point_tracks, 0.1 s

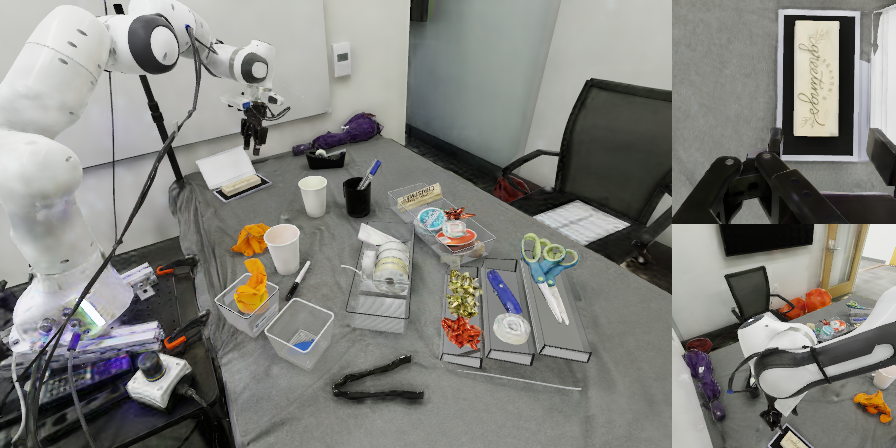R -297 -257 1269, -20 91 38, -64 -41 65, 66. Camera 628, -7 -82 -57
0: (255.2, 115.8, 1.224)
1: (257.3, 154.1, 1.241)
2: (245.4, 147.3, 1.297)

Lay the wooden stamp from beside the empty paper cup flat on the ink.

0: (253.8, 115.7, 1.217)
1: (255.9, 154.2, 1.232)
2: (244.0, 147.7, 1.288)
